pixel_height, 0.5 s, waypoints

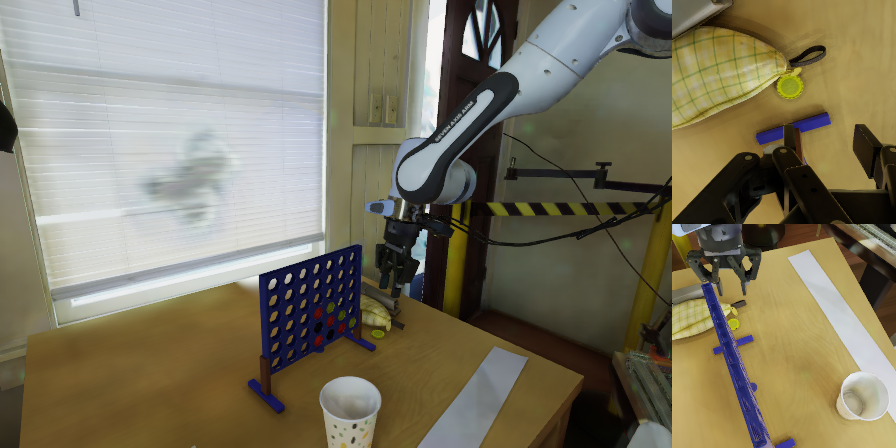R 130 346 748, -15 99 -7, 43 0 -90, 47. Camera 479, 0 25 97, 100 -1 0

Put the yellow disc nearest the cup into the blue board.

R380318049496447504499
